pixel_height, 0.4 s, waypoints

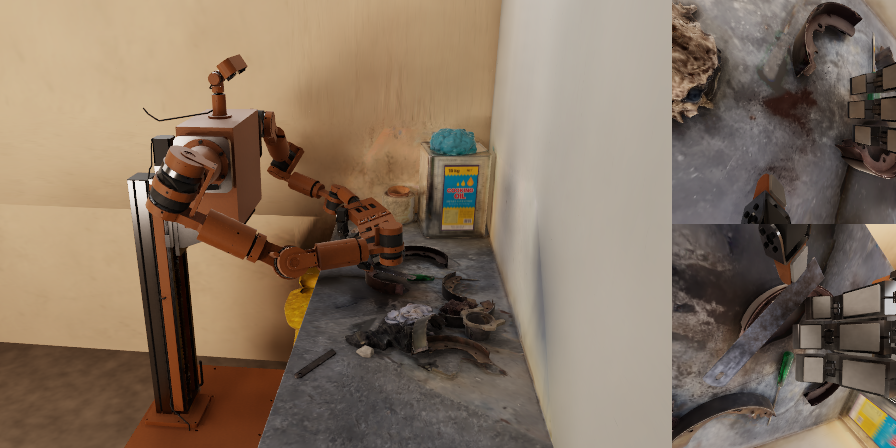R 124 792 1776, 17 98 -9, -73 6 -68, 21, tips -136 -55 128, -133 -94 126, -95 -107 119, -73 -132 106. L 93 832 1991, -7 98 20, 95 13 -30, 114, tips -131 42 141, -208 170 106, -182 201 109, -153 225 98. Camera 871, 0 34 94, 100 0 0

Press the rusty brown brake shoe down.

R376265079500500500499t500500500i500500501m499499500 L362251039500500501499t500500500i500500500m500500500r500500500
